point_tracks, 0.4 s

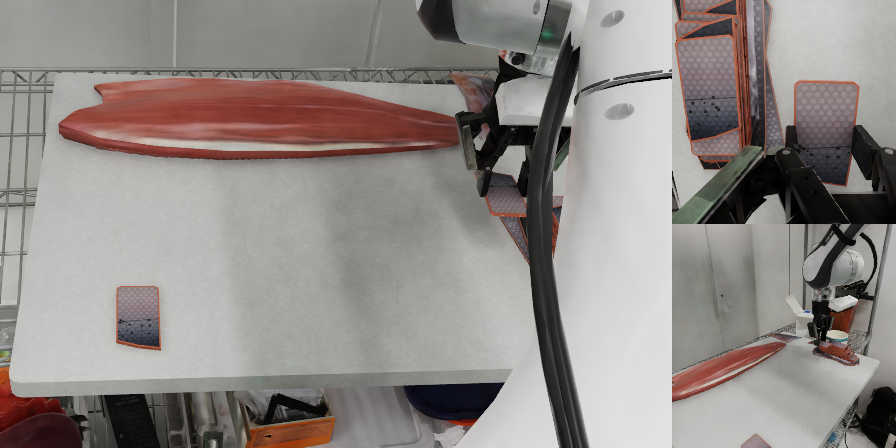R 192 -45 1060, -10 76 64, -99 -1 -14, 43. Camera 744, 13 -75 -64
0: (526.8, 95.9, 0.983)
1: (529.6, 185.4, 1.065)
2: (476.3, 184.8, 1.056)

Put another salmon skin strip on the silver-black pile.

0: (585.8, 102.3, 0.967)
1: (563.6, 191.8, 1.047)
2: (544.3, 191.1, 1.043)
